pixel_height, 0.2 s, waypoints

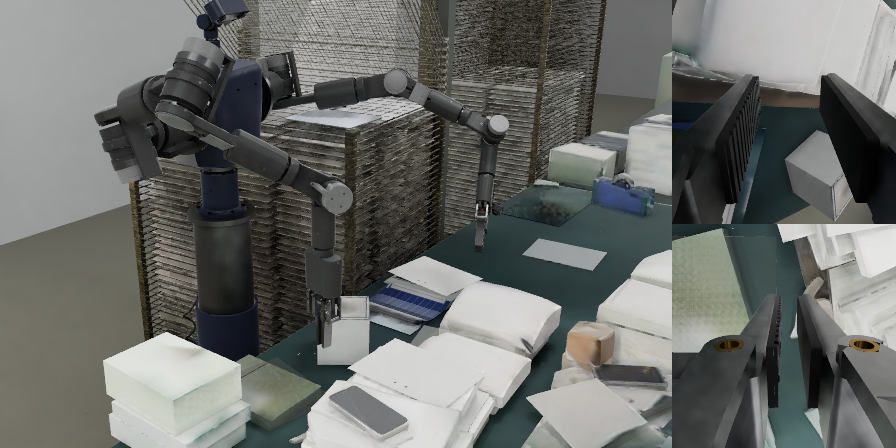R -25 752 1357, 0 100 0, 63 0 -77, 9. L 390 735 1851, -18 71 -68, -19 -71 -68, 32. Camera 951, 0 34 94, 100 0 0

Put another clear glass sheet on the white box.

R322350172500499499491 L479244217499501500501
